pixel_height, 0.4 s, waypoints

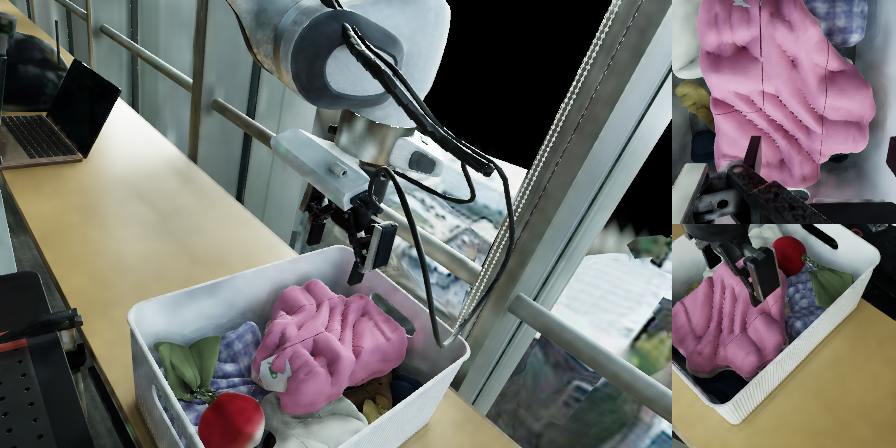R 70 331 484, -4 100 1, -64 -3 77, 88. Camera 554, 11 48 87, 97 -22 0

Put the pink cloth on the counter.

R352277202499497496500
